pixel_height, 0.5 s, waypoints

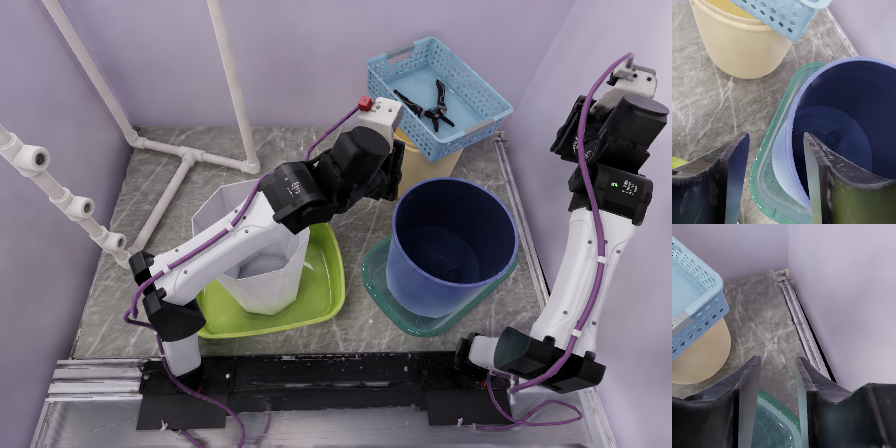R 441 532 515, 27 32 91, 96 1 -29, 28. L 111 576 454, 52 39 76, 85 -21 -48, 40. Camera 954, 3 86 51, 100 -3 0

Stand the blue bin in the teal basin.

R571133422500500500501 L383173374499502503500
